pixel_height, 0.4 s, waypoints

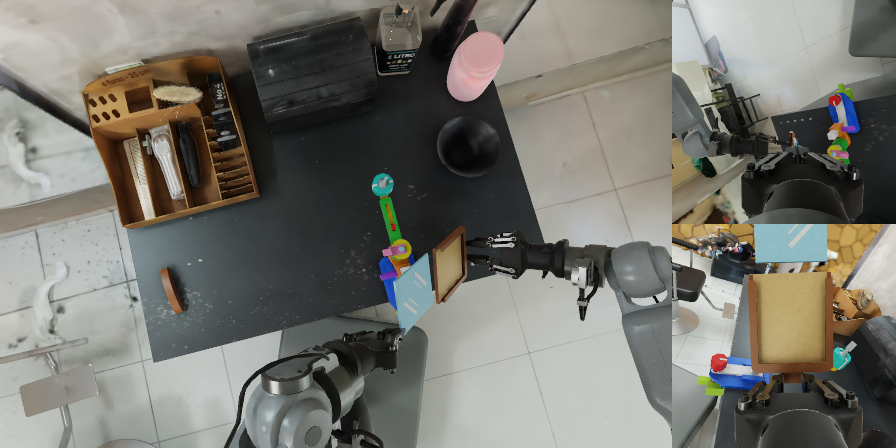R 266 972 64, -82 55 13, -12 -40 91, 26. L 111 787 -80, 58 78 22, -81 58 10, 4. Camera 1150, 1 99 12, 100 -1 0

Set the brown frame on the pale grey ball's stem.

R464250179500500500486 L410330364502503504496
